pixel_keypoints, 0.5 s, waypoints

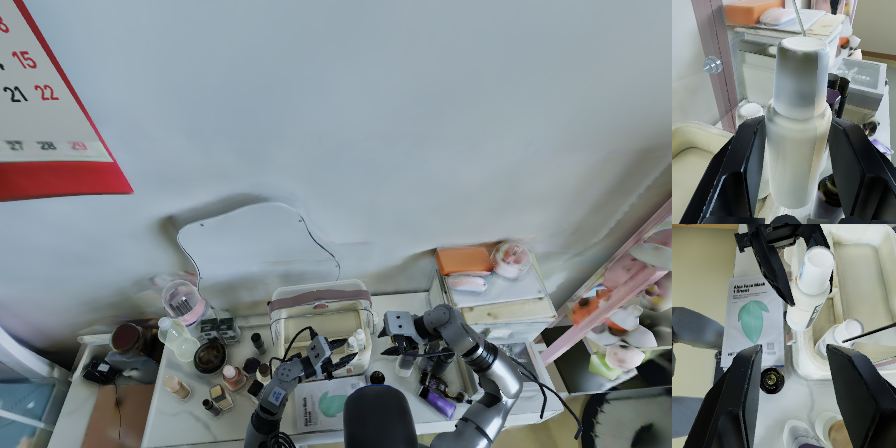R 111 280 824, -72 49 49, -10 -77 63, 36. L 35 307 874, 89 -26 37, 44 67 -60, 33. Camera 1107, -1 -65 -76

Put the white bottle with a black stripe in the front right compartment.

R588623620547654623549620624 L468700537509669561505660536
